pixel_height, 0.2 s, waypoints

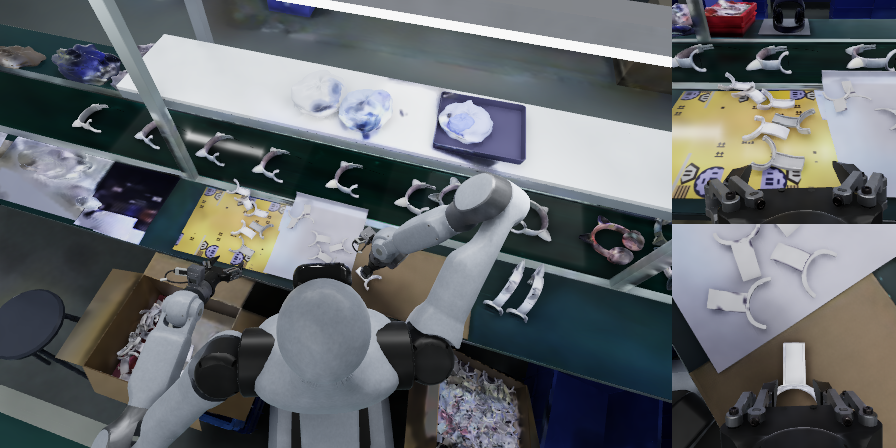R 118 1220 540, -12 98 14, 75 0 66, 40. L -355 1152 562, 20 58 79, 97 -2 -23, 90. Camera 1271, 0 85 52, 100 0 0

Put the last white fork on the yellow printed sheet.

R369275048500500500499
